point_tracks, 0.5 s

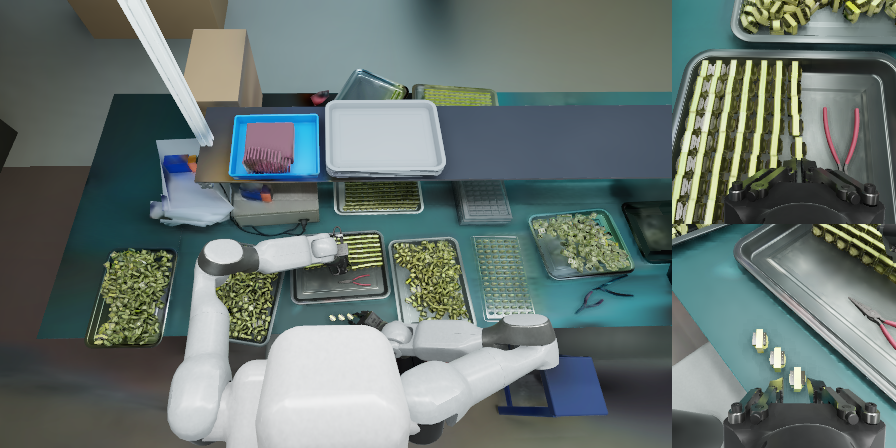R 59 358 1279, -40 6 91, 62 -71 32, 28. L 61 177 1360, 40 32 86, 12 91 -39, 7. Camera 1339, 2 -40 -92
0: (367.0, 324.8, 1.169)
1: (347.7, 323.3, 1.271)
2: (355.5, 313.1, 1.287)
10: (339.5, 261.2, 1.257)
11: (351.5, 271.0, 1.355)
12: (350.6, 264.6, 1.365)

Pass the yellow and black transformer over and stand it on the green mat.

0: (381.4, 320.3, 1.128)
1: (349.7, 316.9, 1.193)
2: (357.5, 308.3, 1.224)
10: (324.9, 260.2, 1.206)
11: (347.0, 269.9, 1.282)
12: (345.6, 265.1, 1.294)
